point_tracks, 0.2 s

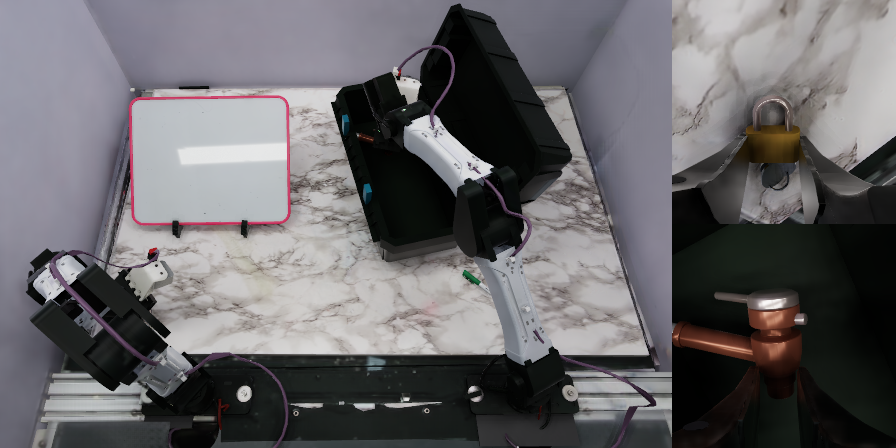R 126 -192 1128, 12 -19 97, 98 20 -8, 25. L -404 188 968, 29 25 92, 64 67 -38, 35. Camera 956, 0 -48 -88
0: (389.4, 143.4, 1.011)
1: (380.4, 140.0, 1.129)
2: (399.5, 143.5, 1.126)
10: (88.8, 312.9, 0.857)
11: (141.2, 327.8, 0.957)
12: (127.9, 307.4, 0.978)

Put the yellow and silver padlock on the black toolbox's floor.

0: (392.0, 141.9, 1.025)
1: (389.8, 136.7, 1.141)
2: (398.1, 138.6, 1.139)
10: (88.7, 312.9, 0.857)
11: (136.8, 321.2, 0.964)
12: (132.0, 313.8, 0.972)
